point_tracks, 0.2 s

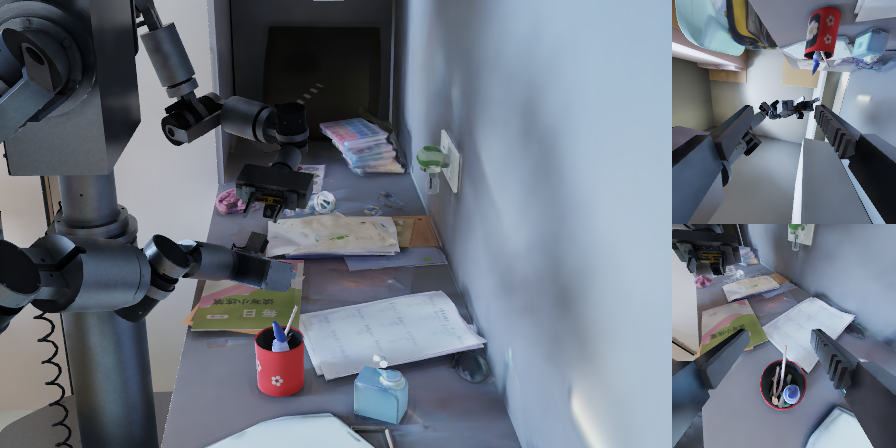R -99 76 1308, 42 12 90, 88 20 -43, 50. L -144 -18 1552, -17 53 -83, 98 16 -11, 52. Camera 818, 0 -92 -40
0: (236.4, 265.7, 1.199)
1: (257.1, 266.3, 1.323)
2: (293.9, 275.9, 1.292)
10: (275.9, 184.4, 1.652)
11: (279.5, 217.7, 1.548)
12: (243.0, 211.8, 1.556)

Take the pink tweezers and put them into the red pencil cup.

0: (235.7, 263.6, 1.197)
1: (256.6, 263.8, 1.320)
2: (293.1, 273.0, 1.291)
10: (275.9, 184.5, 1.652)
11: (279.3, 217.7, 1.548)
12: (243.2, 211.9, 1.556)
